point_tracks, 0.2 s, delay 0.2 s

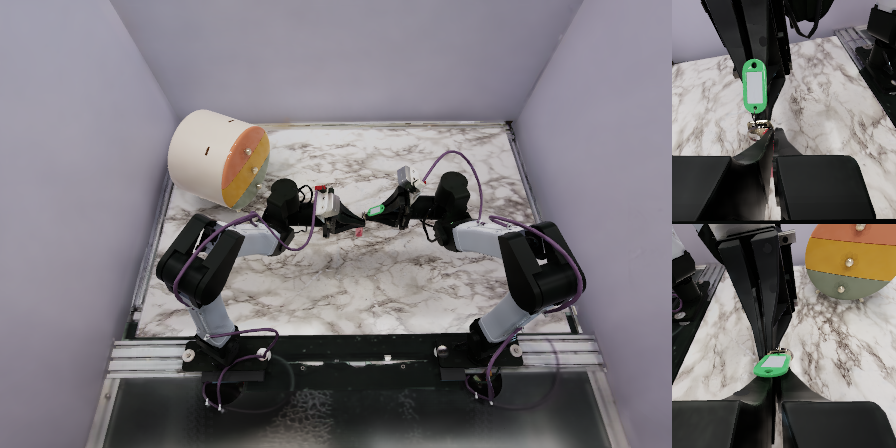R 84 -23 896, -100 -2 2, 3 -86 52, 2. L 56 -6 897, 100 3 -1, -3 93 -37, 4. Camera 954, 0 -50 -87
0: (420.4, 215.4, 0.893)
1: (370.7, 218.4, 0.890)
2: (370.5, 210.8, 0.901)
10: (309.7, 219.9, 0.899)
11: (359.1, 226.1, 0.893)
12: (359.2, 217.1, 0.902)

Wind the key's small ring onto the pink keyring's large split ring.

0: (420.4, 215.3, 0.893)
1: (370.7, 217.9, 0.891)
2: (370.5, 211.0, 0.901)
10: (309.5, 220.0, 0.897)
11: (359.0, 225.8, 0.891)
12: (359.1, 218.1, 0.898)
